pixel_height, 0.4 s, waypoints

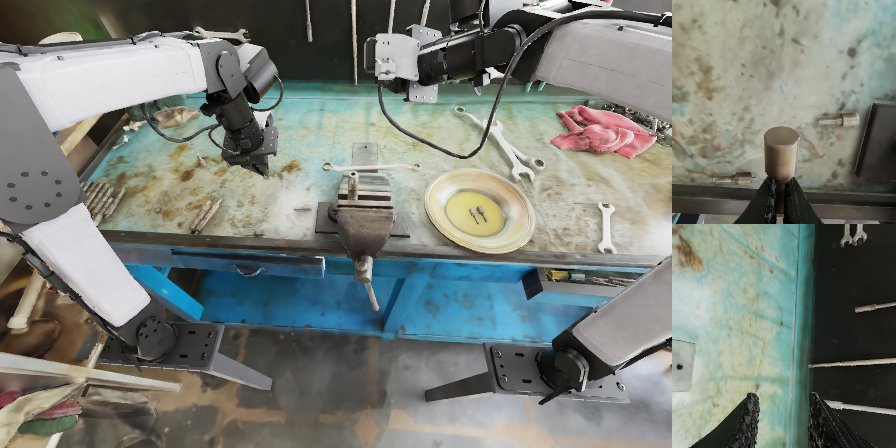R 83 269 499, -56 53 64, 0 -77 64, 27. L -166 429 435, 7 99 13, 100 -7 3, 6. Camera 563, -2 83 56, 100 3 0

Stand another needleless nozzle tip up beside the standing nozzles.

R299084279571444481501 L231119231520557498494
